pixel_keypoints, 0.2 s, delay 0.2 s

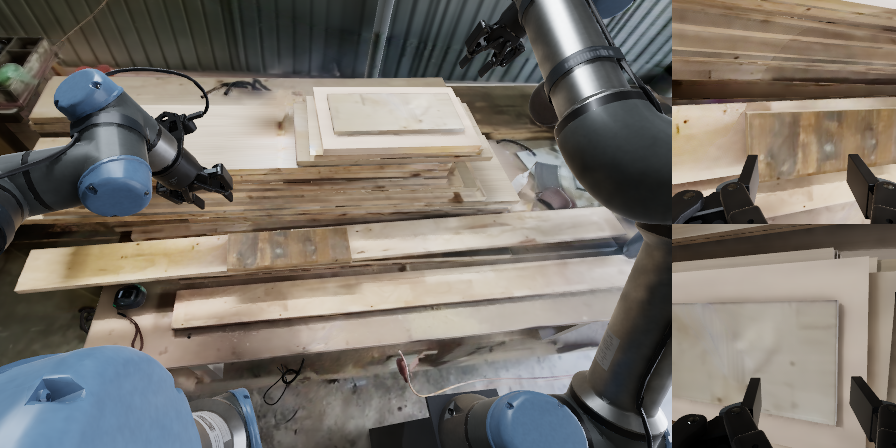R 340 -389 801, -43 41 80, 90 12 42, 61. L -261 -51 694, 22 38 90, 96 -24 -13, 62. Camera 849, 9 -56 -82

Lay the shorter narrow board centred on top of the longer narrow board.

R677204500622259498647277502 L341466496394496497363508497
